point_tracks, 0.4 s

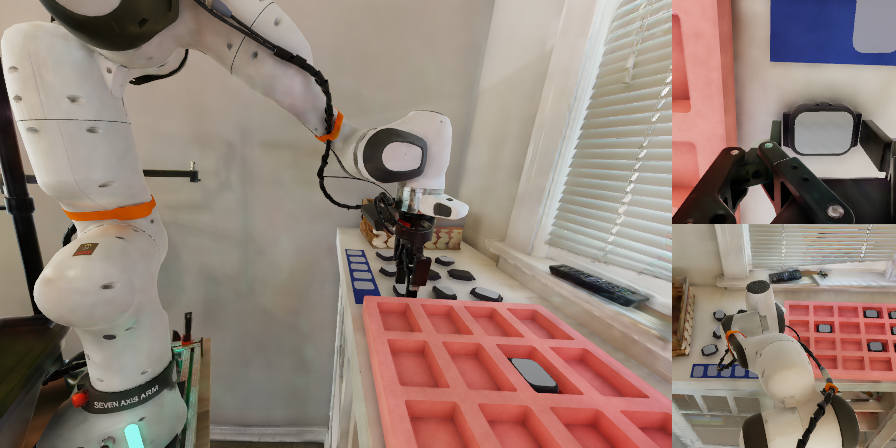R 147 137 568, -7 96 26, -7 -26 96, 64. Camera 286, 7 -96 -26
0: (413.3, 234.6, 0.537)
1: (411.9, 298.9, 0.527)
2: (399.1, 279.2, 0.609)

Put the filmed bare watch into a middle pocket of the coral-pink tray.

0: (412.6, 234.9, 0.538)
1: (410.1, 297.9, 0.533)
2: (399.4, 280.3, 0.605)
